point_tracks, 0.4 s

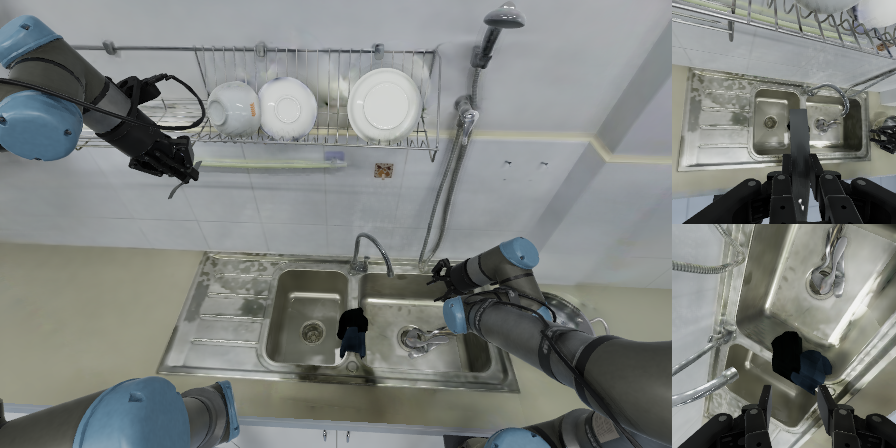R 291 198 1003, -38 45 81, 32 89 -33, 46. L -299 -99 690, 34 42 84, 94 -23 -26, 19. Camera 1162, 0 -67 -75
0: (462.4, 278.2, 0.906)
1: (430.0, 280.6, 1.014)
2: (439.3, 301.8, 0.992)
10: (139.8, 138.0, 0.589)
11: (196.6, 172.7, 0.685)
12: (180.8, 177.8, 0.695)

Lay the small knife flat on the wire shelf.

0: (450.9, 293.1, 0.999)
1: (430.1, 300.9, 1.110)
2: (440.4, 319.4, 1.075)
10: (95.9, 91.8, 0.569)
11: (149.2, 134.6, 0.678)
12: (140.1, 135.9, 0.681)
